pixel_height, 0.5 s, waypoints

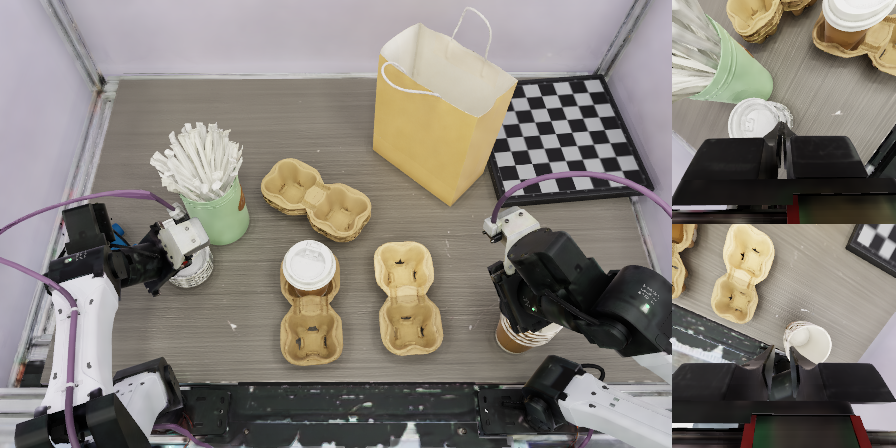R 252 761 296, -19 82 53, 89 -8 45, 24. L -257 836 402, 57 63 52, 50 24 -83, 2. Camera 951, -1 87 49, 100 1 0

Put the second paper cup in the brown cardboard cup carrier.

R520306185502502498501 L187261115500500500499
